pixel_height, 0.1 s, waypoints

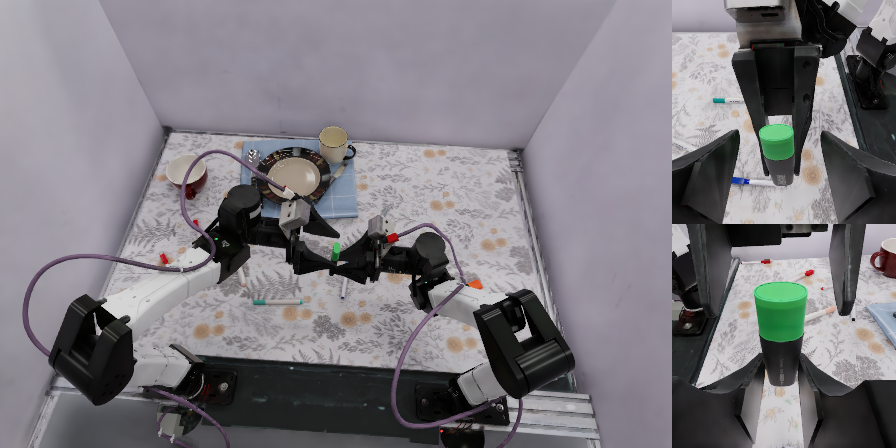R 11 756 370, -100 -4 7, 7 5 100, 25. L 4 695 372, 99 9 -8, -7 -3 -100, 66. Camera 943, 1 85 53, 100 -1 0

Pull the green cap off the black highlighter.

R336260196503500502475 L335247247499498499499
